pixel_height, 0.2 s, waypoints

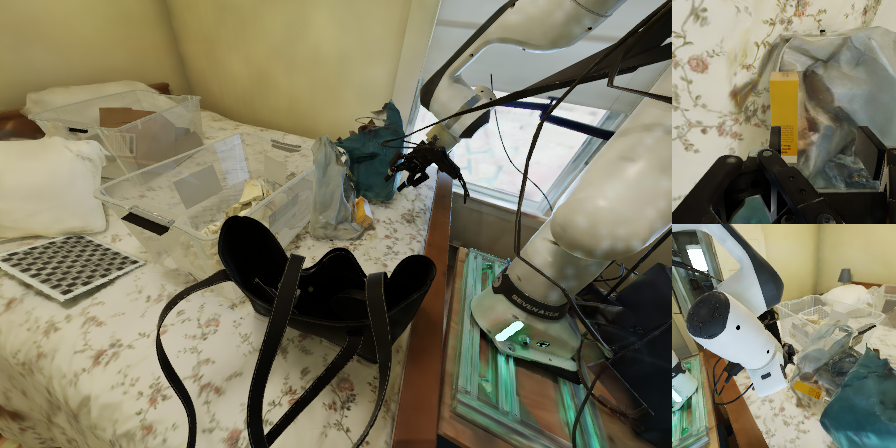R 217 398 729, -56 83 1, -83 -56 -2, 58. Camera 603, 4 62 78, 100 -6 0

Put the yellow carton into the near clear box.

R388191162500498499499
